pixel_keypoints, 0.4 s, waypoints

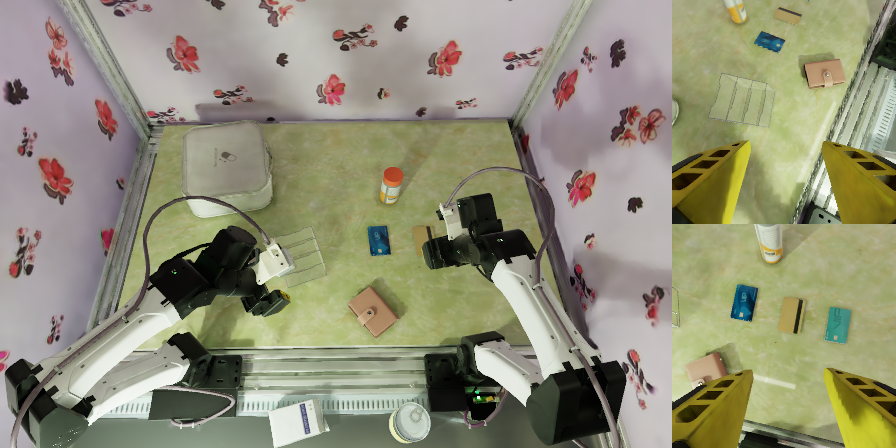R 248 57 914, -12 6 99, 96 -24 13, 69. L -125 124 857, 53 15 83, 47 76 -44, 69. Camera 972, 0 -50 -87

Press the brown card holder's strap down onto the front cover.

done
